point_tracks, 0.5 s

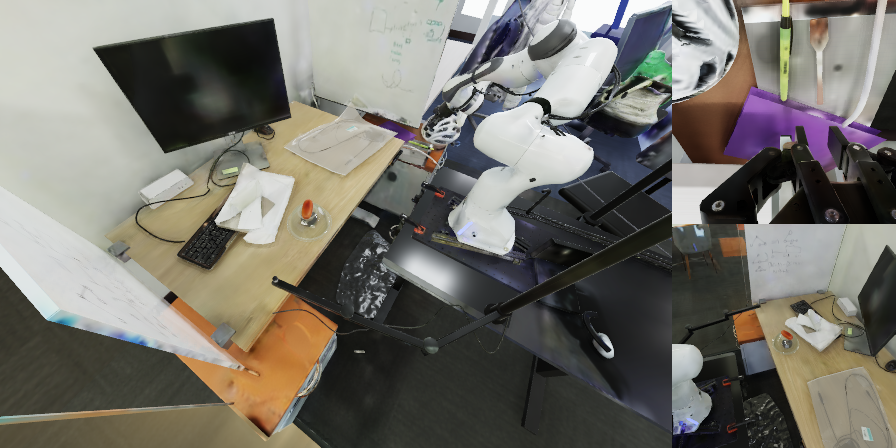R 499 -529 1345, -39 31 87, -51 71 -49, 27. Camera 801, 0 -57 -82
0: (444.3, 111.6, 1.241)
1: (428.7, 124.9, 1.357)
2: (425.9, 129.3, 1.334)

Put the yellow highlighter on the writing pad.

0: (444.2, 111.9, 1.243)
1: (428.6, 125.1, 1.358)
2: (425.9, 129.5, 1.336)
